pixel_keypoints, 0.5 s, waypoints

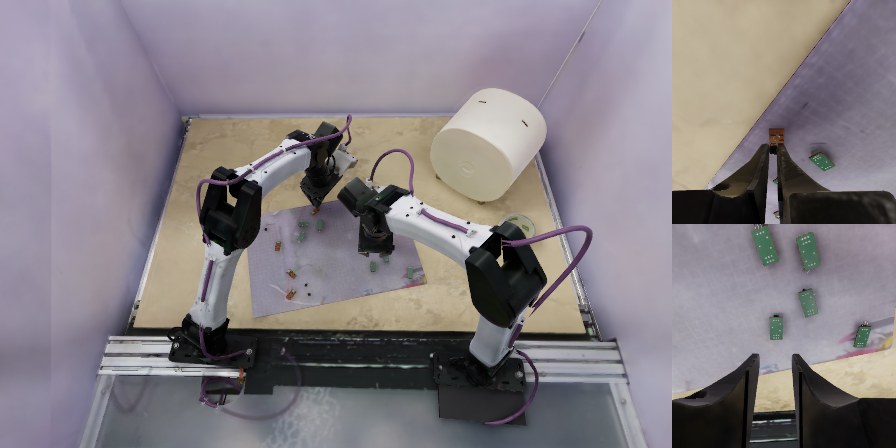R 96 66 917, 8 21 97, 99 4 -9, 25. L -51 -63 1044, 16 34 93, 72 60 -35, 5. Camera 915, -3 -48 -87

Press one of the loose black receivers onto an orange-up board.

R541528500528539500548540500 L473439504484470504481465502
